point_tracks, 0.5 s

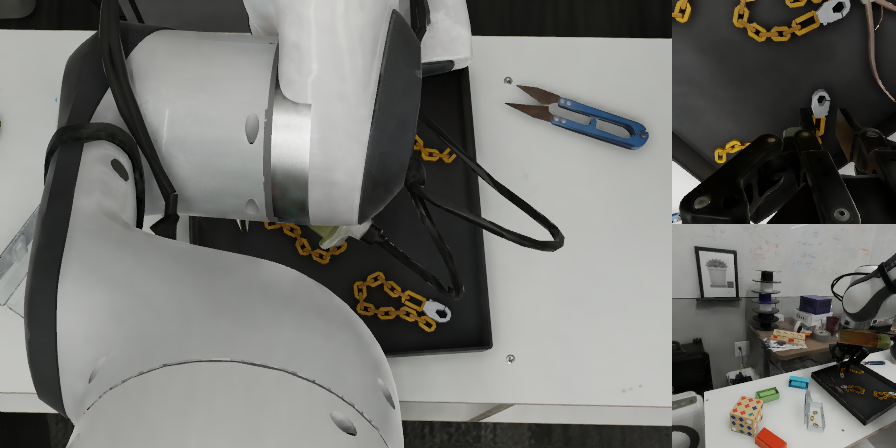R -3 -76 864, 2 22 98, -80 -58 15, 24. Camera 858, -2 -22 -98
0: (328.4, 70.2, 0.746)
1: (355.1, 141.1, 0.860)
2: (310.0, 108.8, 0.867)

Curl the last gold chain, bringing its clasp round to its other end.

0: (327.9, 68.3, 0.747)
1: (355.4, 140.1, 0.861)
2: (309.5, 107.7, 0.867)
